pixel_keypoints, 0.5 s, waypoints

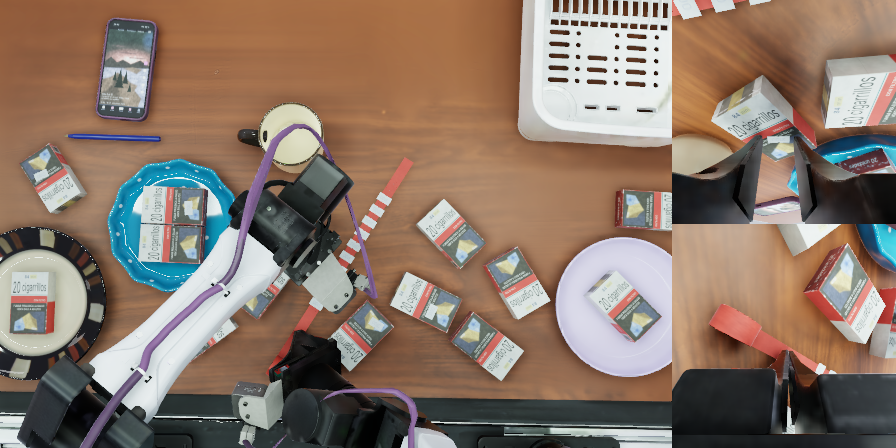R -57 169 816, -63 -33 71, -2 -90 -43, 0. L -80 1 809, 4 8 100, -68 74 -4, 30. Camera 844, -2 -8 -100

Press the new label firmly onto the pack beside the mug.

R514735500462681501462661499 L432490488434519491459478489
